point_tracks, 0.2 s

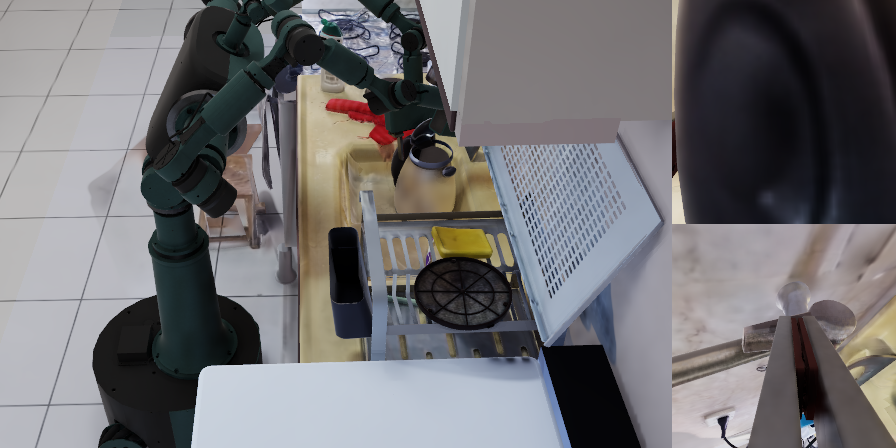R 350 -263 1902, 74 3 67, -37 85 38, 0. L 204 -185 2103, 9 89 44, 91 -25 32, 79. Base. Head 20 49. Camera 1270, 0 -77 -64
0: (455.8, 101.7, 1.821)
1: (491.9, 104.5, 1.898)
2: (488.0, 112.4, 1.906)
10: (414.8, 104.9, 2.050)
11: (434.3, 146.3, 2.119)
12: (399.5, 155.0, 2.087)
base: (0.000, 0.000, 0.000)
head: (0.351, 0.851)

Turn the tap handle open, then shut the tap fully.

0: (454.2, 98.6, 1.811)
1: (490.6, 101.4, 1.887)
2: (486.7, 109.4, 1.895)
10: (414.8, 104.9, 2.050)
11: (434.5, 146.2, 2.119)
12: (399.4, 155.0, 2.087)
base: (0.001, 0.000, 0.001)
head: (0.351, 0.852)
